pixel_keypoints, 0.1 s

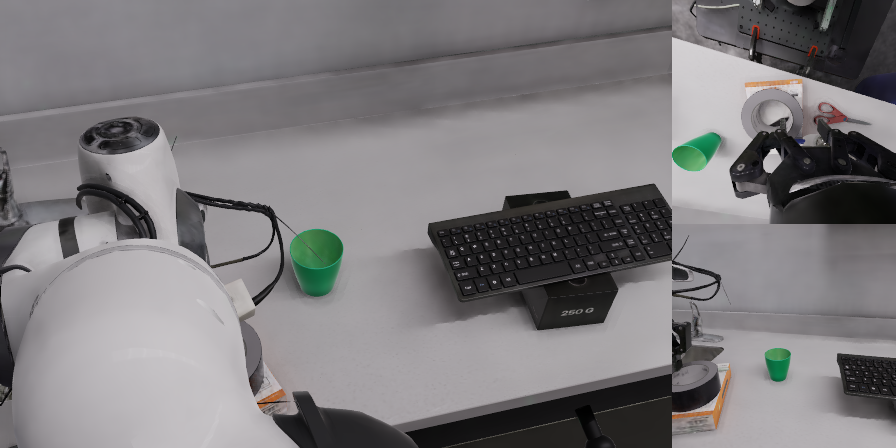R -197 161 892, -2 70 71, -87 34 -36, 55. Camera 874, 1 -69 -72

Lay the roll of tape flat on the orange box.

R316566445375640458290695446
